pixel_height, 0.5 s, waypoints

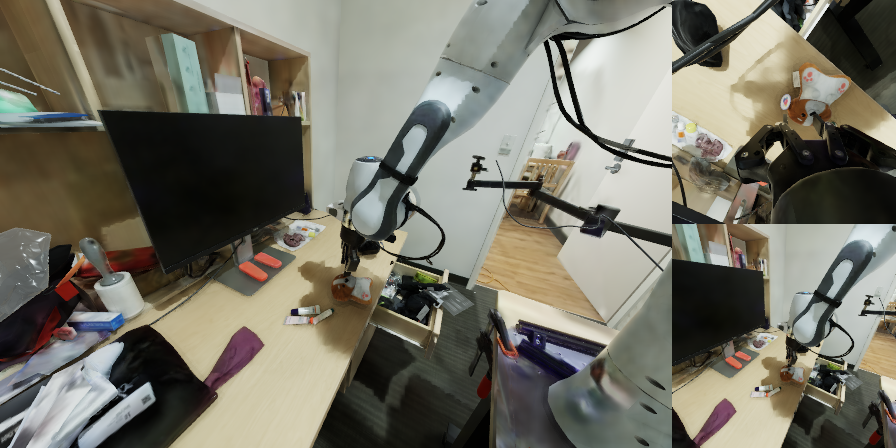R 47 427 548, -10 99 11, 13 12 -98, 49. Camera 520, 2 45 89, 100 -4 0

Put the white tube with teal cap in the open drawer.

R332294075491464487499
